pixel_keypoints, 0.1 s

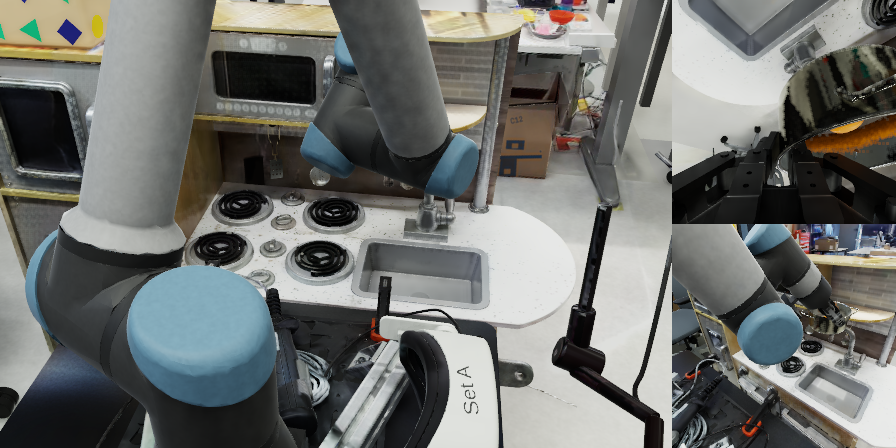R 153 -139 1072, 41 30 86, -69 -51 51, 9. Camera 786, 0 -83 -56

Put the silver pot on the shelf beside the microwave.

R566304497599360495590351492
